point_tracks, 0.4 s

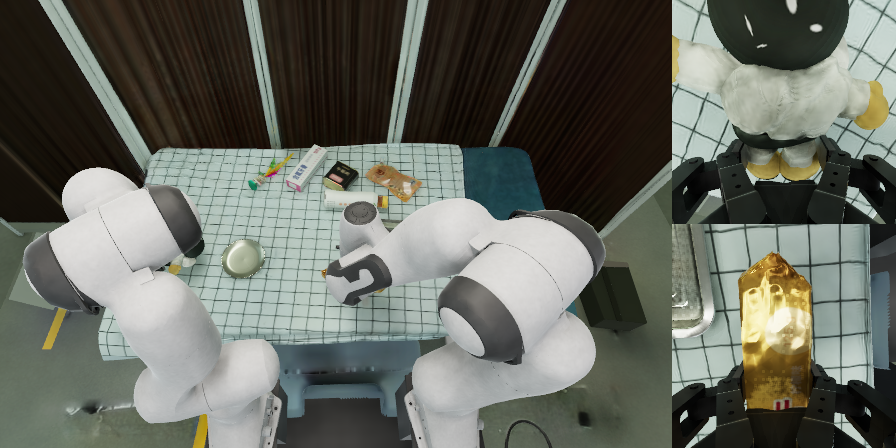R 55 152 1119, 1 54 84, -14 84 -53, 47. L -511 99 1163, -1 53 85, 38 79 -48, 57. Camera 1123, -1 -52 -85
0: (357.2, 258.7, 1.017)
1: (357.2, 268.1, 1.136)
2: (354.5, 289.9, 1.101)
10: (141.5, 237.7, 1.061)
11: (160.6, 269.9, 1.144)
12: (155.9, 247.6, 1.182)

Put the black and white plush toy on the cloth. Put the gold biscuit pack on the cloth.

0: (337.5, 271.5, 1.013)
1: (337.9, 285.7, 1.122)
2: (336.5, 294.7, 1.108)
10: (124.7, 244.8, 1.065)
11: (145.5, 270.0, 1.158)
12: (141.1, 260.0, 1.175)
